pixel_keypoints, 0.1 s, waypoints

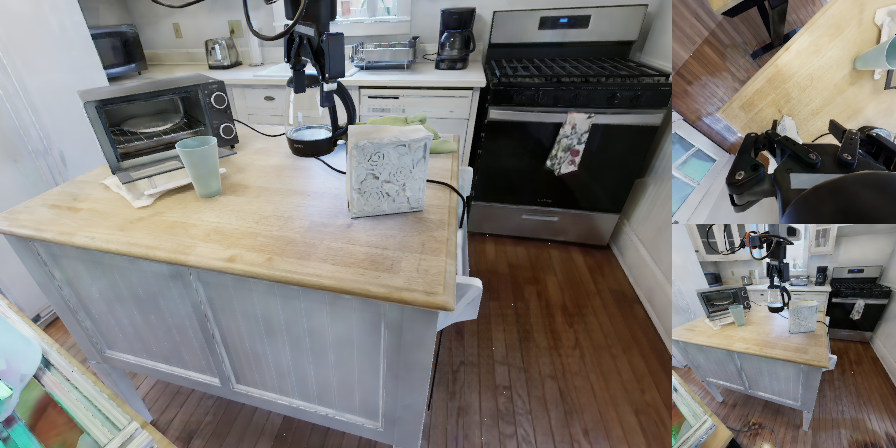R -39 -205 580, -2 83 56, -53 -49 70, 88. Camera 383, -5 -84 -53

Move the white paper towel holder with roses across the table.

R515200554527330541503308550
